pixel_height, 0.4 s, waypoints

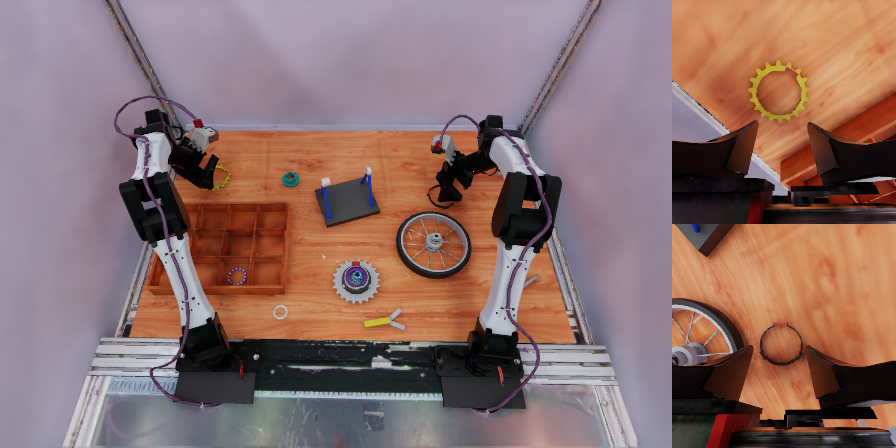R 298 885 652, -60 77 22, 38 4 92, 85. L -418 891 696, 31 87 38, 79 -2 -61, 81. Camera 936, -2 86 51, 100 2 0

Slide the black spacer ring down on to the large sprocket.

R443191027501501499501 L202178046500500500500
